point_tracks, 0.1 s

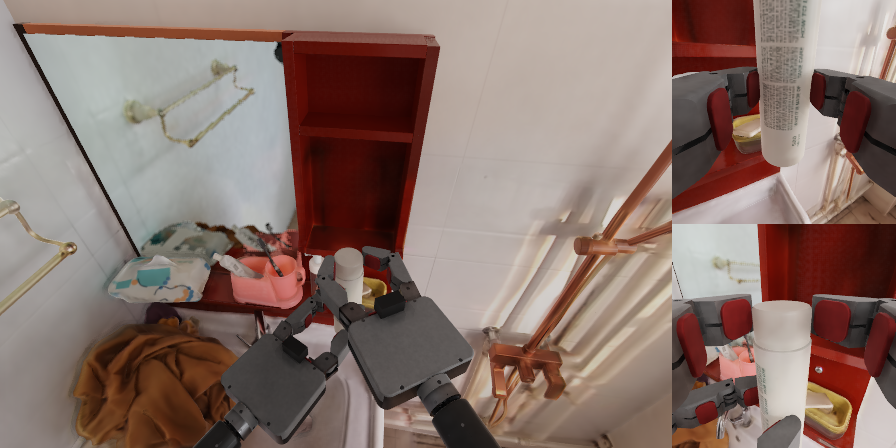R 22 60 608, -39 -56 73, 92 -23 32, 26. L 20 167 668, 60 -50 63, 80 39 -45, 57. Base. Camera 730, 0 -78 -63
0: (378.0, 302.8, 0.520)
1: (336.3, 259.0, 0.601)
2: (358.2, 252.7, 0.615)
10: (308.1, 346.2, 0.592)
11: (361.0, 313.4, 0.650)
12: (330.8, 294.7, 0.685)
base: (0.000, 0.000, 0.000)

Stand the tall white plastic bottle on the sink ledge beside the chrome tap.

0: (377.9, 301.2, 0.519)
1: (342.2, 255.5, 0.603)
2: (352.8, 252.6, 0.610)
10: (310.6, 343.3, 0.597)
11: (357.0, 307.3, 0.662)
12: (338.4, 295.9, 0.683)
